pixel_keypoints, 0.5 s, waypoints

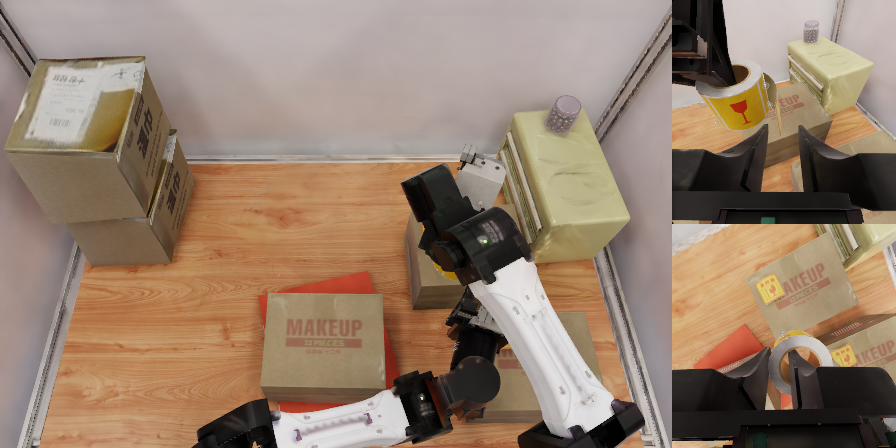R 177 23 827, 26 -18 95, 91 36 -18, 22. L 230 106 824, 31 -84 44, 95 30 -10, 33. Camera 1027, -1 -49 -87

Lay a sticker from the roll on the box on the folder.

R607548499606518498617525502 L631693502662592500632578500
